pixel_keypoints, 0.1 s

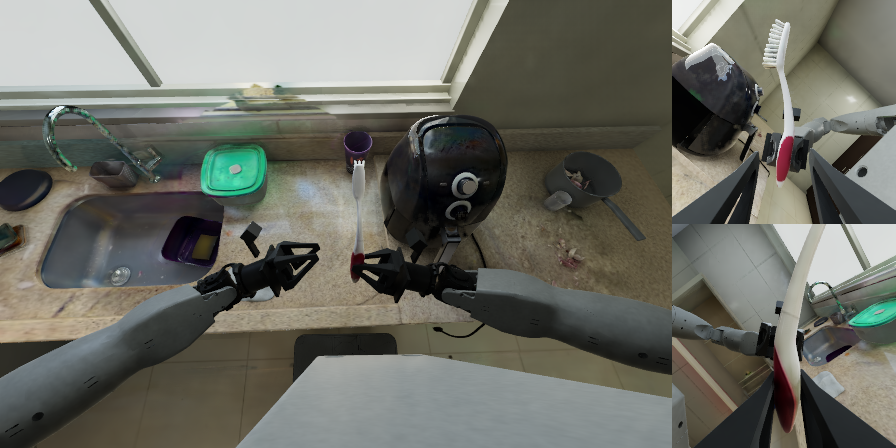R 45 83 521, -97 -24 -11, 3 -52 85, 22. L -45 58 507, 92 -38 -11, 4 38 -92, 47. Base. Head 0 65. Camera 736, 1 -41 -91

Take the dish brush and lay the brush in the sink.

R574579502519566520519556483 L425576499478558490479531501 B500500500 E500500
